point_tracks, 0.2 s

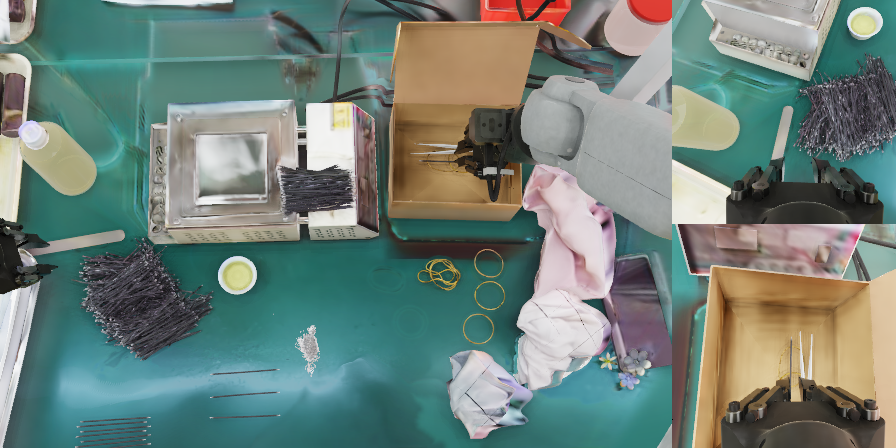R 181 -99 1236, -25 7 96, -2 -100 7, 13. L -390 44 1130, 25 5 97, 38 91 -14, 33. Camera 1212, 0 -24 -97
0: (493.8, 143.8, 1.120)
1: (458.7, 168.0, 1.235)
2: (458.1, 146.1, 1.237)
10: (-9.9, 255.8, 1.014)
11: (54.1, 274.7, 1.127)
12: (41.0, 238.9, 1.134)

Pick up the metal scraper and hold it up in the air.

0: (493.8, 143.7, 1.120)
1: (458.7, 168.4, 1.235)
2: (458.1, 145.7, 1.237)
10: (-7.8, 244.1, 1.035)
11: (49.1, 269.3, 1.148)
12: (39.4, 234.2, 1.157)
